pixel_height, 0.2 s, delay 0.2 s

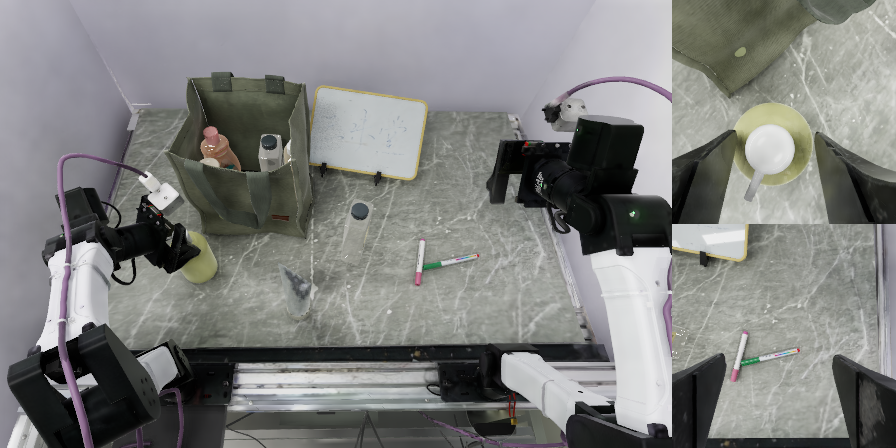R 330 533 410, -3 57 82, 100 0 3, 88. L -278 710 380, 57 56 60, 74 -2 -67, 65. Camera 852, 3 86 51, 100 -4 0

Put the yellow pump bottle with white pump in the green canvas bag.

R516181320500500500499 L184238145502499502501
